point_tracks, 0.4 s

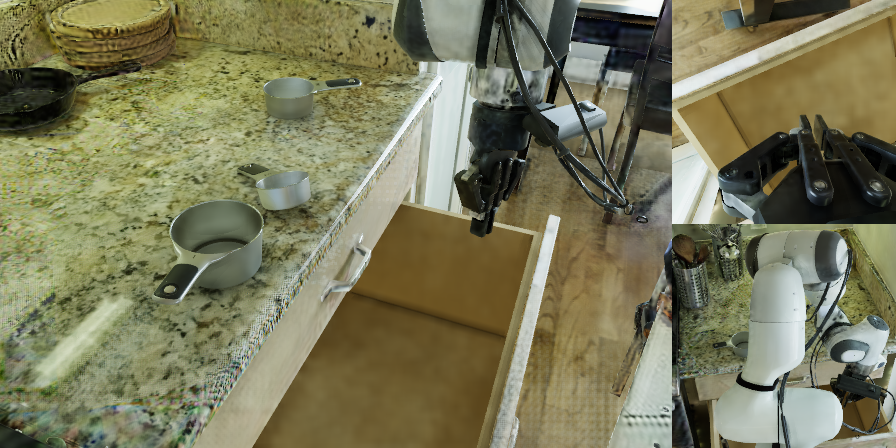R 195 1 799, -6 91 42, -72 25 -65, 11. Camera 379, 0 -80 -59
0: (497.6, 138.3, 0.748)
1: (488.4, 222.0, 0.809)
2: (475.3, 228.0, 0.788)

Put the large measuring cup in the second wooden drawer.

0: (491.7, 33.5, 0.610)
1: (488.2, 143.1, 0.675)
2: (453.7, 147.6, 0.652)
